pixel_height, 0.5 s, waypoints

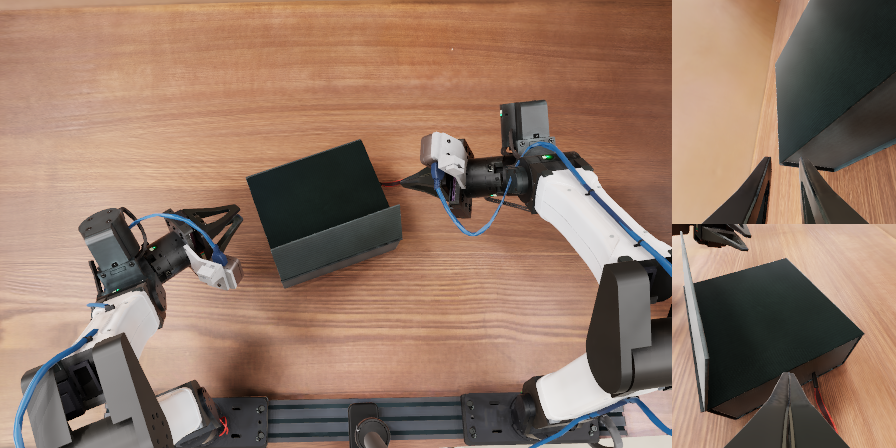R 121 804 311, -87 47 11, 13 1 99, 0. L -146 823 264, 75 25 62, 9 88 -46, 20. Camera 935, 1 96 29, 100 -1 0

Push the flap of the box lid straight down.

R410184131 L235219116500502498500
